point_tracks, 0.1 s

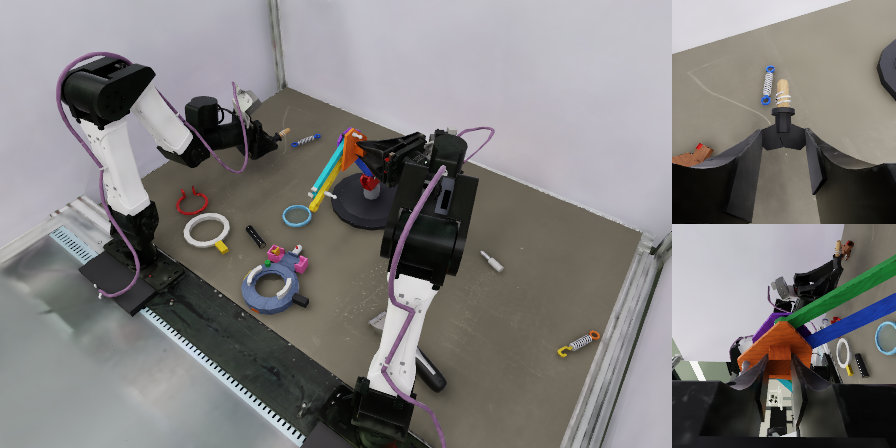R 59 -151 892, -63 -56 54, 1 68 73, 21. L -173 -217 1144, 78 -29 56, 59 64 -49, 43. Camera 776, -1 -68 -73
0: (408.3, 179.4, 0.827)
1: (366.0, 140.4, 0.877)
2: (365.2, 156.9, 0.907)
10: (226.1, 148.5, 1.076)
11: (275.3, 146.4, 1.128)
12: (262.6, 133.0, 1.159)

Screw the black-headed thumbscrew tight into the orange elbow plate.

0: (409.5, 179.3, 0.826)
1: (366.8, 144.4, 0.883)
2: (366.4, 152.7, 0.898)
10: (227.7, 143.1, 1.051)
11: (276.7, 144.0, 1.101)
12: (274.3, 138.3, 1.111)
